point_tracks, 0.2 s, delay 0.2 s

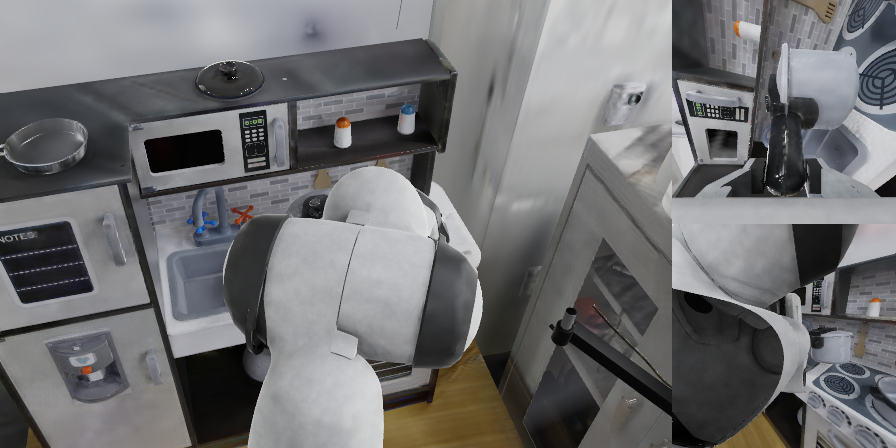R -33 54 1149, -67 -34 66, 24 74 63, 32. Camera 991, 2 -72 -69
0: (364.9, 281.9, 1.070)
1: (313.5, 243.8, 1.133)
2: (321.3, 264.8, 1.166)

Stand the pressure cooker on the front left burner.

0: (380.9, 309.4, 1.120)
1: (337.2, 265.3, 1.182)
2: (337.6, 272.5, 1.196)
